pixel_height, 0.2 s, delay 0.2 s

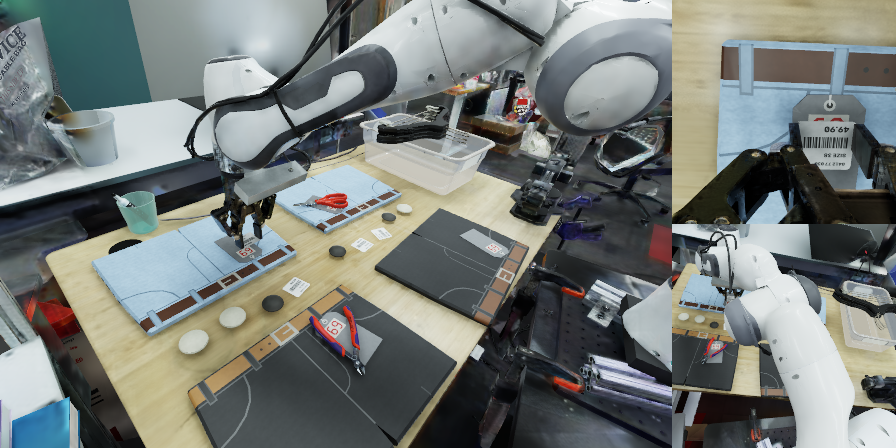R -155 425 556, 2 100 0, -67 1 -74, 42. Camera 481, 4 56 83, 100 -7 0

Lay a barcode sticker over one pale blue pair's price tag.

R248246036499500502459
